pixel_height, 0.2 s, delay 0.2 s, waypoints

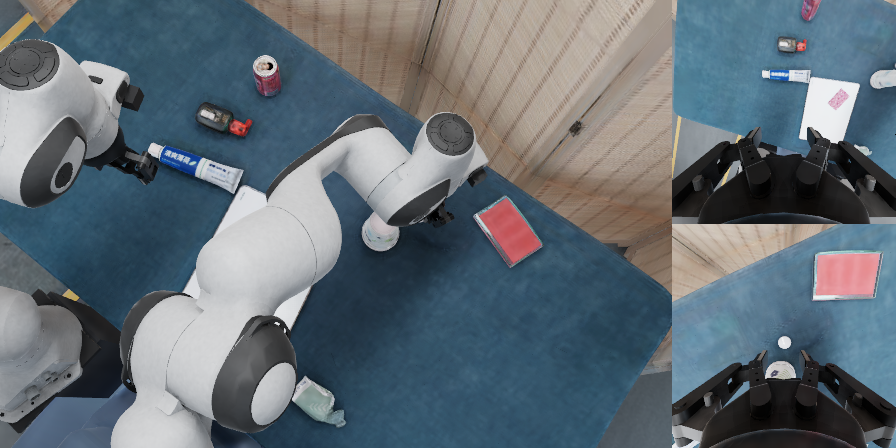R 156 1183 360, 0 100 -1, 51 -1 -86, 50. L -333 966 350, 0 100 0, 95 0 -31, 70. Camera 1266, 0 96 26, 100 0 0

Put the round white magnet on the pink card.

R423205067500500500501 L122169300500499500499
